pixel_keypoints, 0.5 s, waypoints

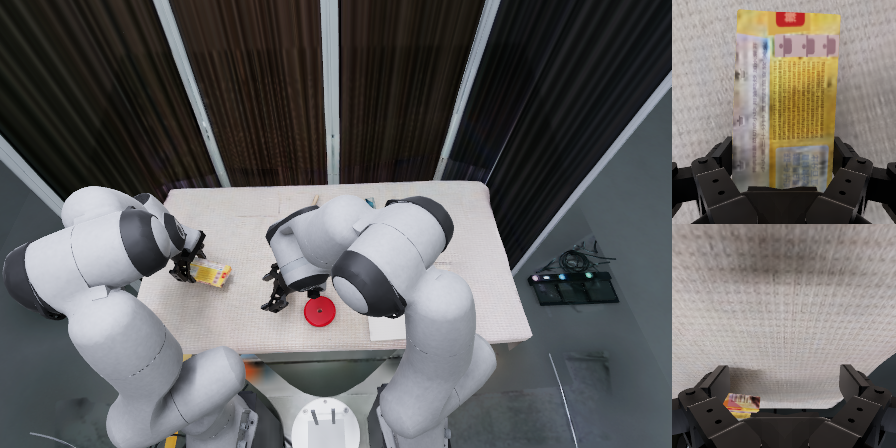R -211 206 1160, -70 43 57, 5 83 -56, 85. L -436 141 1221, 18 60 78, -24 80 -56, 69. Camera 1137, 0 -56 -83

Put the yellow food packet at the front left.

R455582500431579500429628499 L349566463365604477371583460
